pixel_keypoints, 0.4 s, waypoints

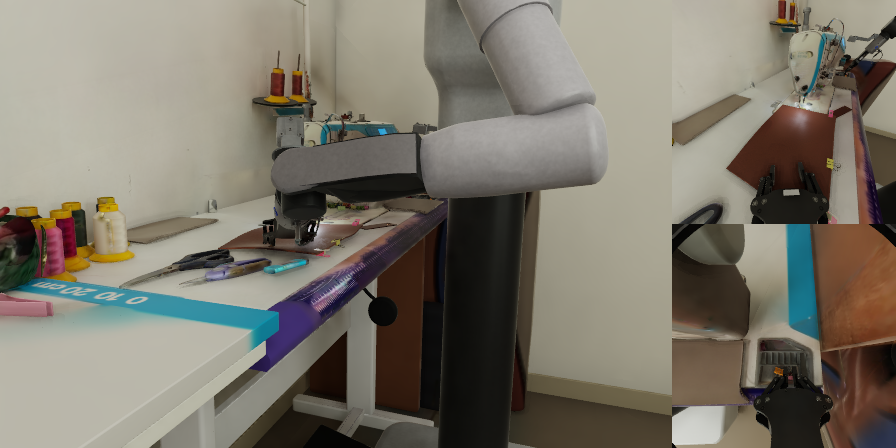R 281 -102 1646, -46 81 36, 39 -18 90, 7. L -85 26 975, -13 32 94, 99 -1 15, 44. Camera 224, 0 -98 -19

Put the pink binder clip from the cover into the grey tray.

R615402501593454504595452499 L457490500471525499435526499
